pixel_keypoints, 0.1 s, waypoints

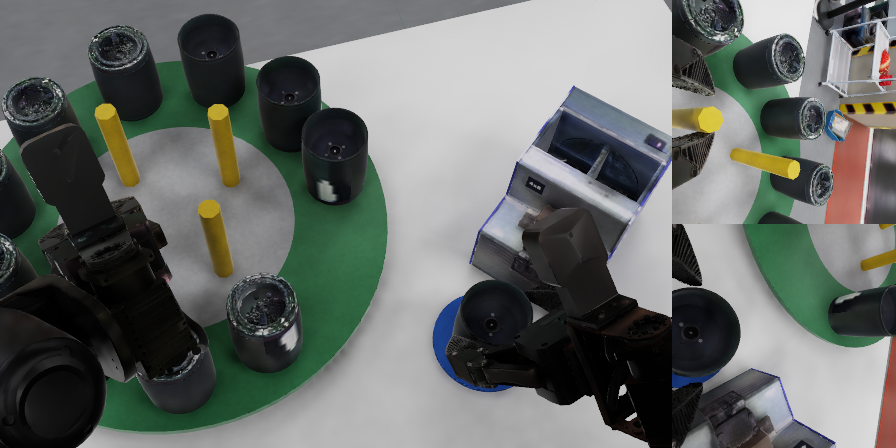R 150 92 837, -34 -9 94, 85 -45 26, 84. L -241 -2 826, -40 -24 88, 86 -45 26, 33. Camera 838, 0 -50 -87

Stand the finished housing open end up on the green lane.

R720680500624663507677616495 L275541463285468470225510467
